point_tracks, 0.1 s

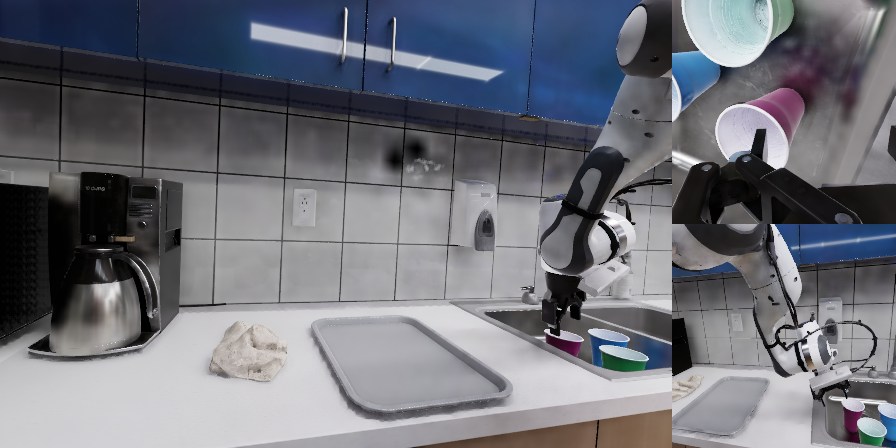R 586 262 832, 23 94 26, -85 32 -41, 87. Camera 311, 5 -100 -4
0: (563.5, 284.8, 0.802)
1: (577.3, 317.6, 0.855)
2: (553.7, 336.6, 0.810)

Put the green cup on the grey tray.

0: (603.2, 291.8, 0.756)
1: (613.5, 324.9, 0.813)
2: (596.6, 347.9, 0.759)
